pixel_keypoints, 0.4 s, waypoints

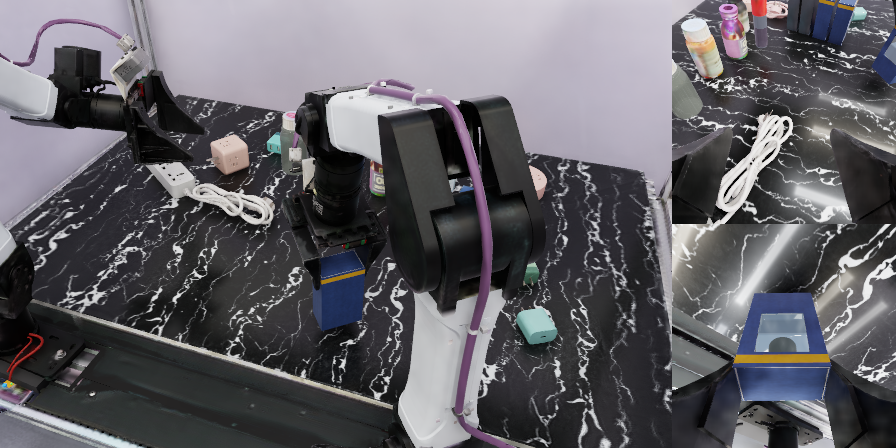R 3 65 776, -8 64 77, 94 -21 28, 62. L -238 -139 931, 100 8 5, -1 60 -80, 86. Camera 651, 0 -78 -63

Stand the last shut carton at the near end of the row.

R580477508547559528601570484 L282363500348399498362350502
